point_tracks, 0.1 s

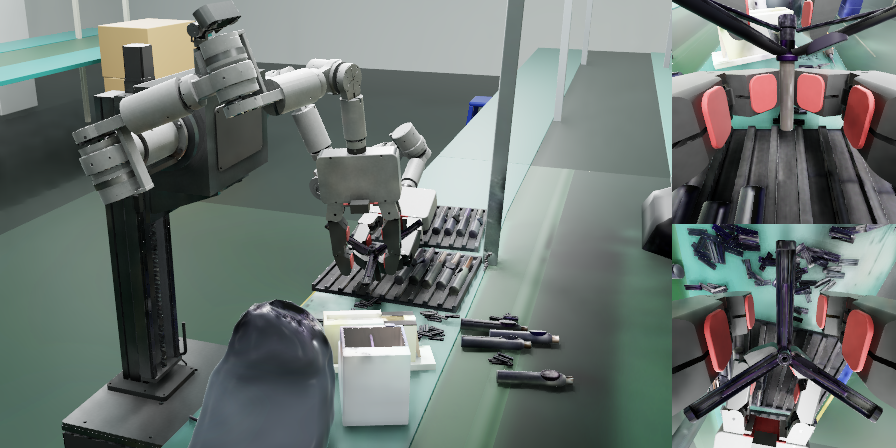R 76 97 1842, 11 89 45, -98 2 19, 88. L 94 108 1928, -32 67 -67, -93 -8 36, 2. Camera 852, 0 -94 -34
0: (364.5, 219.9, 1.788)
1: (392.3, 265.9, 1.832)
2: (346.2, 266.3, 1.853)
10: (388.7, 235.0, 2.009)
11: (370.6, 268.0, 1.932)
12: (379.3, 268.9, 1.924)

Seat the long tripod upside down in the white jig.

0: (364.7, 221.9, 1.790)
1: (390.1, 267.9, 1.835)
2: (348.7, 268.2, 1.854)
10: (388.8, 234.0, 2.008)
11: (371.1, 266.9, 1.930)
12: (378.9, 267.7, 1.923)
